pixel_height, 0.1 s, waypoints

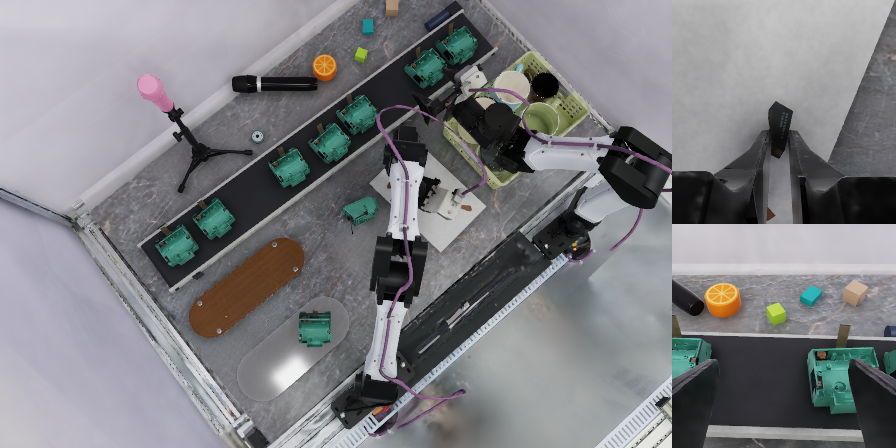R 205 1206 548, -63 4 78, 78 -1 63, 82. L 183 1378 322, 42 88 -24, -49 -1 -87, 9. Camera 1402, 0 98 19, 100 0 0

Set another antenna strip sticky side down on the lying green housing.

R431083196500501500501 L414199043502501499498
